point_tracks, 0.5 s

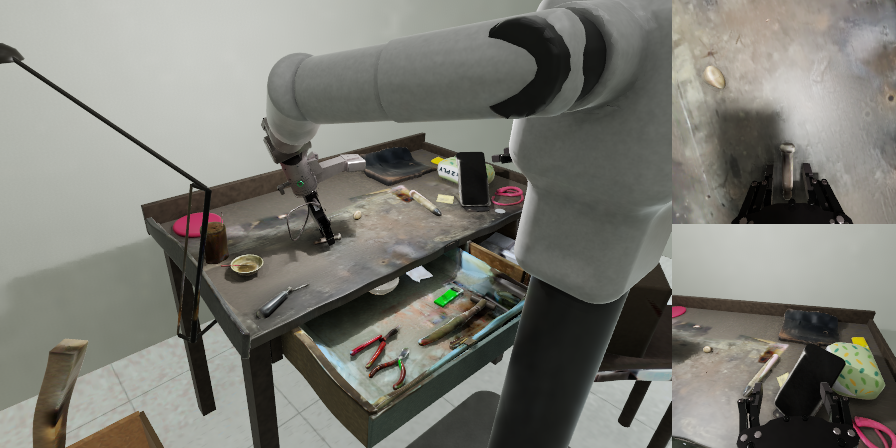R 422 -175 1105, -74 -4 67, 64 -36 68, 70. L -21 29 1050, 32 77 56, 37 44 -82, 34. Camera 542, 0 -88 -48
0: (554.0, 151.4, 1.024)
1: (496.1, 159.2, 1.074)
2: (509.6, 150.3, 1.136)
10: (309.5, 195.8, 0.984)
11: (331.2, 241.3, 1.028)
12: (323.2, 230.8, 1.073)

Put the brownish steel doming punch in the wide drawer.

10: (309.4, 196.7, 0.985)
11: (328.5, 238.7, 1.044)
12: (325.6, 234.9, 1.060)
